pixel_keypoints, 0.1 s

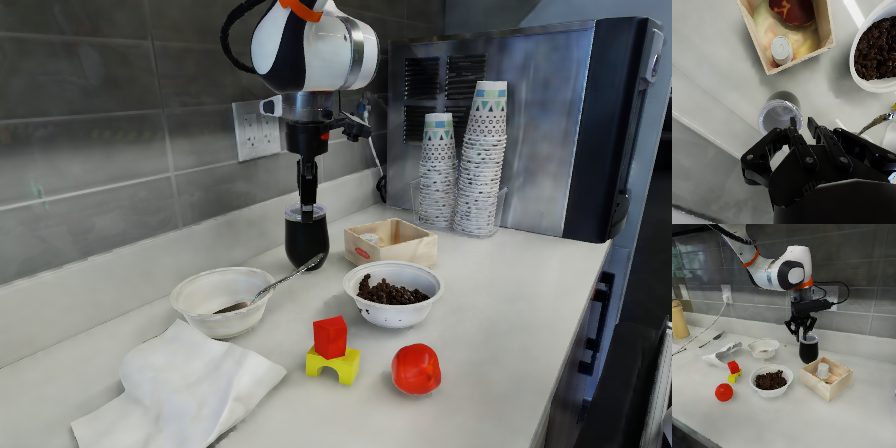R -53 -20 742, -3 93 37, 12 37 -92, 24. Camera 339, -4 -95 -32

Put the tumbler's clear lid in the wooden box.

R471386499470478499472489499
